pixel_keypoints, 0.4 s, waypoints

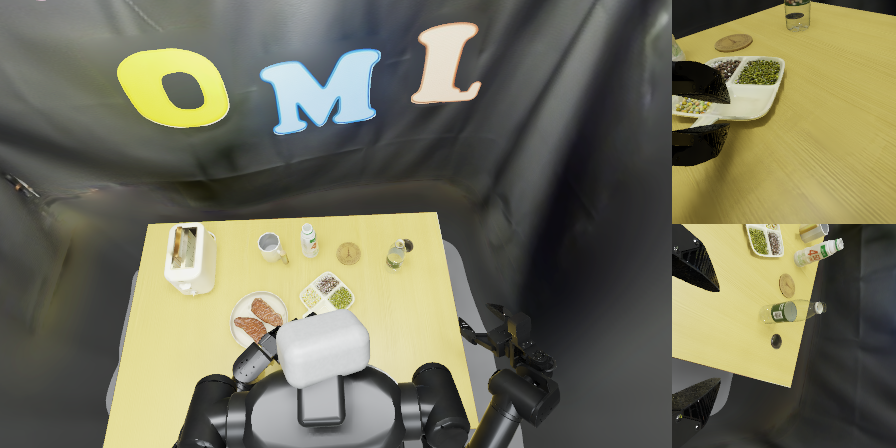R 408 260 1152, -35 -39 85, 91 -37 20, 92. L -76 338 1349, 44 -11 89, -50 79 34, 22. Camera 1389, -1 -47 -88

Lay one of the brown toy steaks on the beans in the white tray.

L458659472471653479483629469
